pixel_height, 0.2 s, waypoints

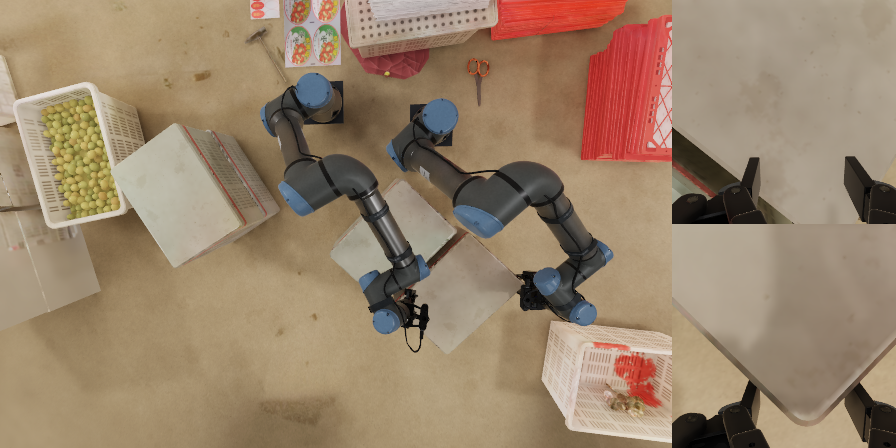R 545 1395 -399, -24 97 0, -3 -1 100, 60. L 149 1331 -471, 39 91 -13, -8 -10 -99, 59. Camera 1617, -11 99 -13, 99 11 0

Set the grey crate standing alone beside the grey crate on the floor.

R516284223500501500500 L414304286500499500499
